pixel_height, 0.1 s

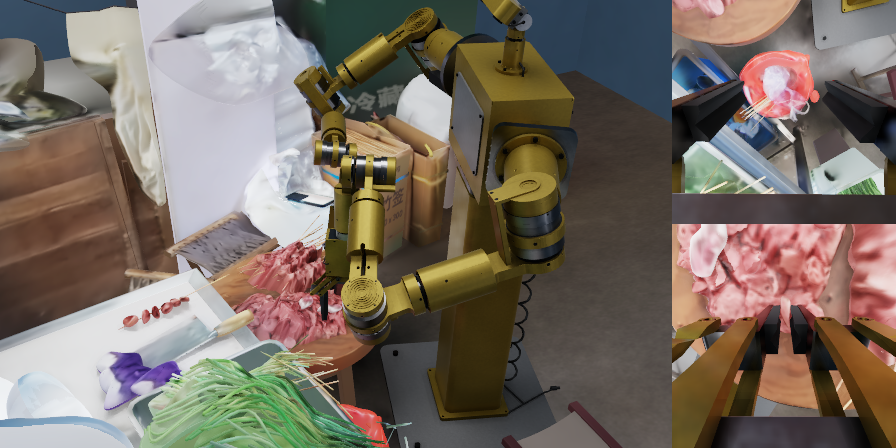R 0 1338 1651, -10 98 -20, -56 11 82, 10. L 20 1149 1313, 0 100 0, 100 0 -10, 77. Camera 1369, 0 56 83, 100 0 0

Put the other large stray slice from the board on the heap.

R336286036500500500496 L345319220500500500501
